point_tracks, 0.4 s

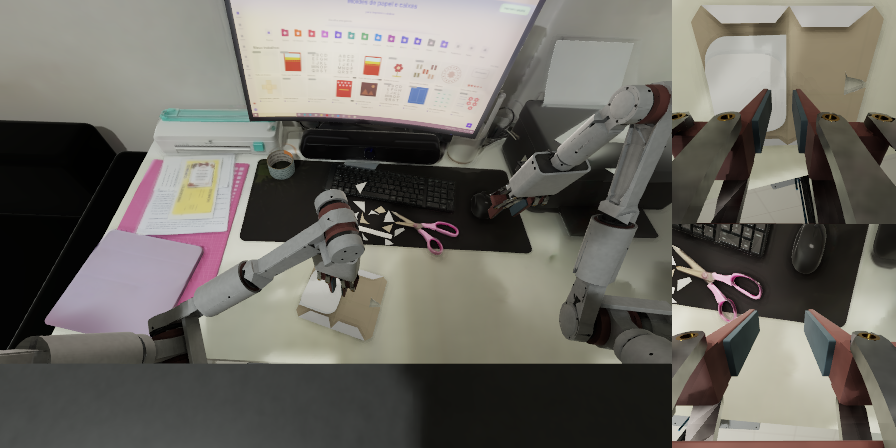R 362 -28 689, 0 38 93, 100 -8 4, 41. L 6 143 714, 4 54 84, 94 27 -22, 19. Base. Head 0 58. Camera 729, 0 -53 -85
0: (536.5, 183.4, 0.578)
1: (490.3, 212.1, 0.688)
2: (517.7, 210.0, 0.690)
10: (336.9, 264.9, 0.614)
11: (347.2, 290.9, 0.710)
12: (330.7, 285.5, 0.719)
base: (0.000, 0.000, 0.000)
head: (0.000, 1.013)

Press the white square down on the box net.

0: (499.9, 213.8, 0.583)
1: (461.2, 244.1, 0.686)
2: (484.2, 234.2, 0.697)
10: (305.3, 256.5, 0.637)
11: (331.0, 285.5, 0.719)
12: (322.3, 283.7, 0.730)
base: (0.000, 0.000, -0.001)
